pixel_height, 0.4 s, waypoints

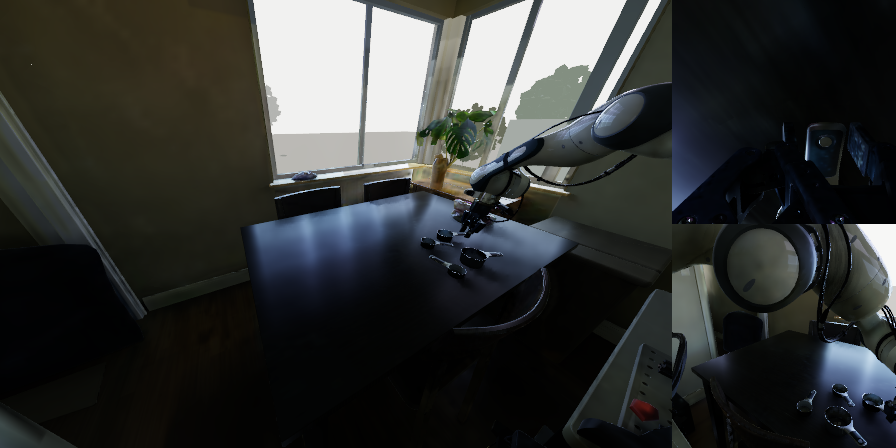R 618 468 817, -18 98 5, -8 3 -100, 43. Camera 504, 0 46 89, 100 0 0

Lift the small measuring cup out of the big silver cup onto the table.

R466233035500500498513
